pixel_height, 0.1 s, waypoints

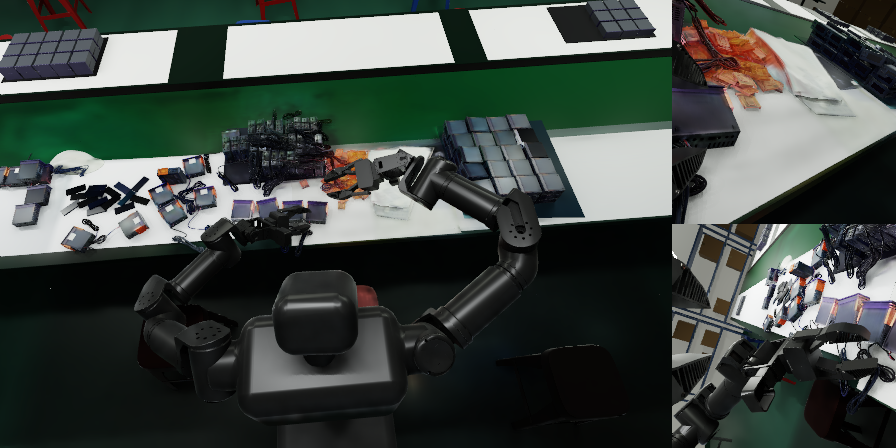R -39 926 622, -90 43 -2, 17 31 -93, 37. L -127 1177 660, 74 49 46, -8 75 -66, 50. Camera 1232, -2 88 48, 100 2 0

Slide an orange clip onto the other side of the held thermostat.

R329187306500500500501 L305219070500500501501
